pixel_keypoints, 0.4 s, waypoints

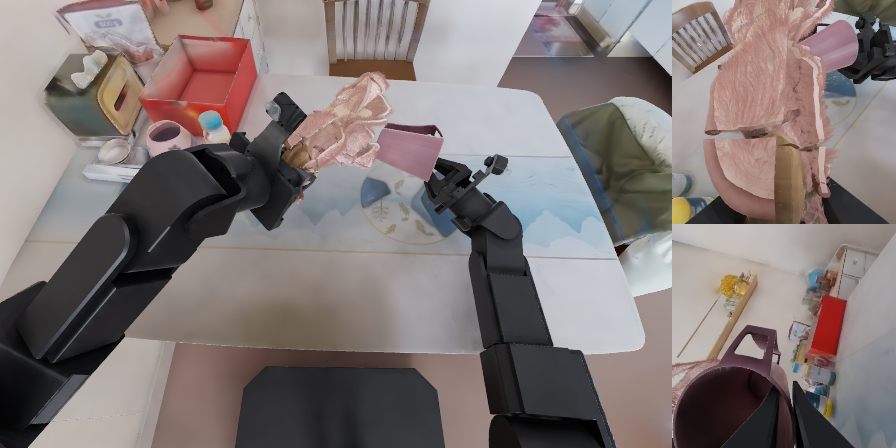R 158 -114 534, -64 -74 19, 3 22 97, 10. L -47 -71 409, 53 -26 81, 68 70 -21, 29. Base. Camera 573, 1 -50 -86

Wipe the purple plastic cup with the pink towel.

R636479502590401512587409494 L447422563514419548494392543 B500500500
